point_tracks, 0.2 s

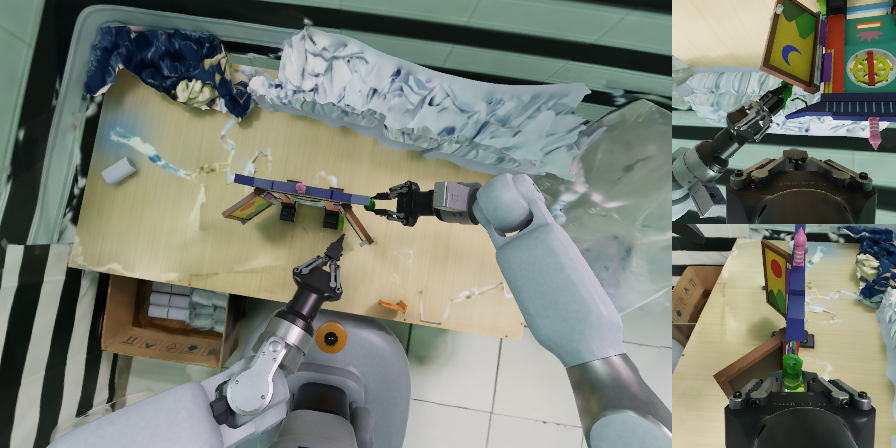R 80 -43 772, -68 -2 73, 10 -99 6, 23. L 12 26 635, 43 -74 52, -90 -41 15, 0. Camera 987, -1 -6 -100
0: (416.9, 203.8, 0.684)
1: (370.6, 214.3, 0.770)
2: (372.4, 195.4, 0.773)
10: (312.5, 292.1, 0.573)
11: (337.6, 235.5, 0.636)
12: (347.2, 240.0, 0.633)

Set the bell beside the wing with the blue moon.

0: (415.4, 203.8, 0.688)
1: (369.7, 209.0, 0.774)
2: (370.5, 200.3, 0.775)
10: (312.5, 292.1, 0.573)
11: (337.6, 235.5, 0.636)
12: (347.3, 240.0, 0.633)
